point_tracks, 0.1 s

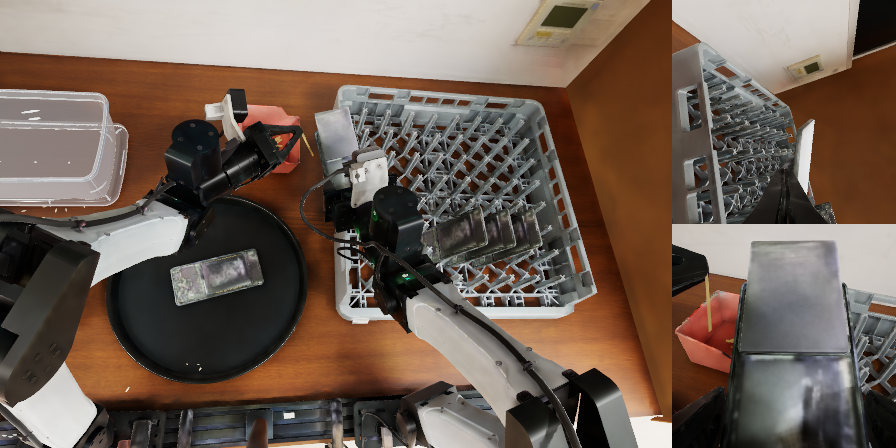R 20 -81 675, -31 -70 64, 95 -24 20, 73. L -69 -150 658, 72 -53 45, 45 -14 -88, 1. Camera 760, 15 -39 -91
0: (374.4, 226.1, 0.599)
1: (321.4, 181.9, 0.666)
2: (373.3, 169.9, 0.684)
10: (232.9, 166.4, 0.605)
11: (296.5, 130.4, 0.649)
12: (291.9, 134.8, 0.668)

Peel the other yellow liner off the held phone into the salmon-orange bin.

0: (374.6, 225.2, 0.596)
1: (325.9, 179.7, 0.664)
2: (367.4, 169.4, 0.679)
10: (226.5, 170.3, 0.595)
11: (288.1, 130.1, 0.642)
12: (283.8, 134.7, 0.659)
